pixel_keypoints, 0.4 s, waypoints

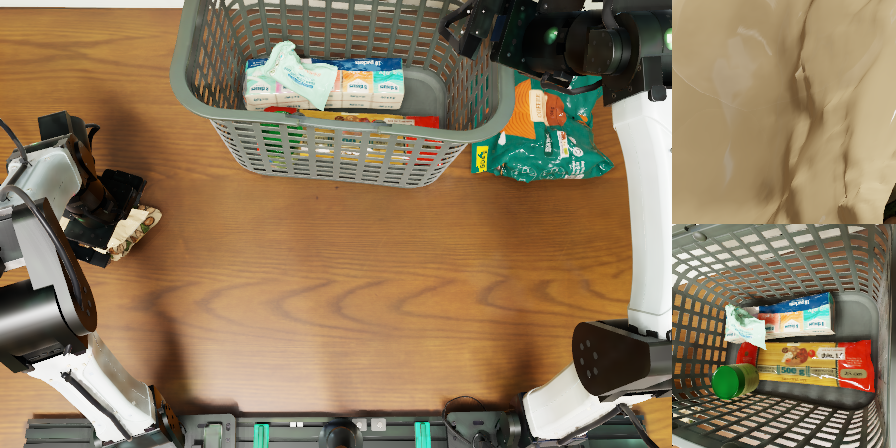R 171 -208 653, -42 -29 86, 87 14 47, 107. L -350 10 923, -3 34 94, 31 -89 33, 101. Camera 902, 3 -33 -94

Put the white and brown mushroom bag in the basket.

R813331555694252527755327545 L244450449287464449263533461
